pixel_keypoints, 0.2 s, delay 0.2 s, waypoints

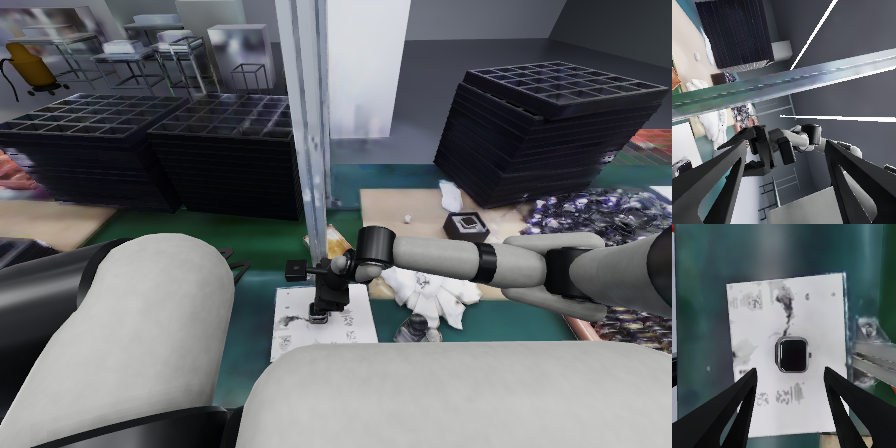R -40 178 571, -42 65 63, -3 -71 71, 60. L -219 78 527, 87 -48 9, -19 -49 -85, 70. Base. Camera 651, -1 -70 -72

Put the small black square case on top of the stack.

R525557438500625444500574457 L353592500389539493413564504 B500500500
